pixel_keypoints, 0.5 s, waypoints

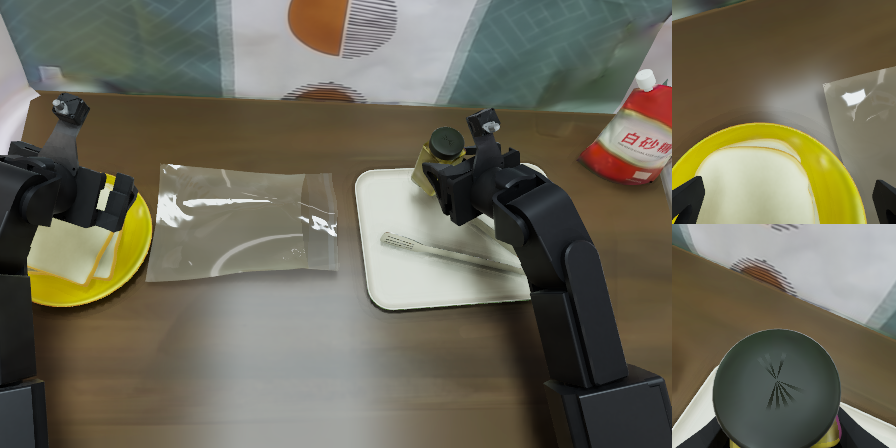R 145 -82 762, -47 -44 77, 86 -43 28, 46. L -308 -52 723, 10 -13 99, 95 30 -5, 99. Camera 760, 8 -42 -90

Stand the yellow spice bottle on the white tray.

R652486484569448481603416481 L203450500306461500215418500
